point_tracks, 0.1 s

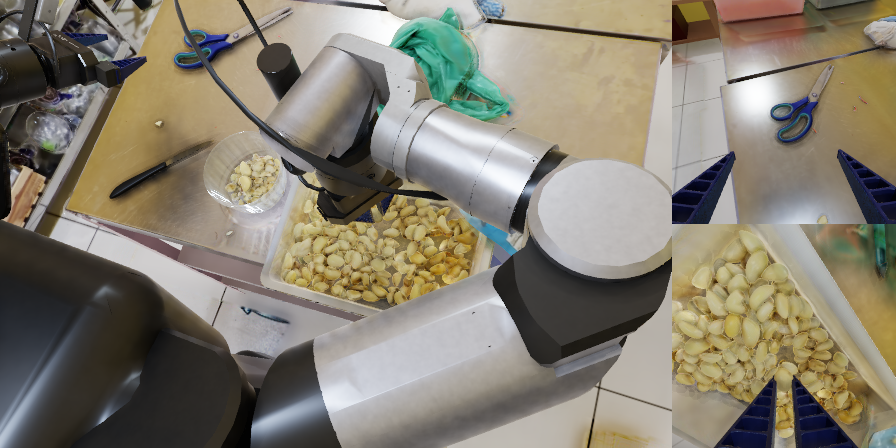R 58 -14 707, 19 32 93, 81 -59 4, 16. L -371 -305 837, 59 -48 65, 80 49 -35, 103. Camera 743, -19 -31 -93
0: (364.8, 181.6, 0.595)
1: (365.7, 221.5, 0.706)
2: (385.6, 207.0, 0.708)
10: (54.6, 66.6, 0.759)
11: (145.0, 61.1, 0.815)
12: (99.2, 35.0, 0.859)

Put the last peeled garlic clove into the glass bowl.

0: (363.3, 178.0, 0.587)
1: (369.2, 215.0, 0.699)
2: (380.3, 206.8, 0.700)
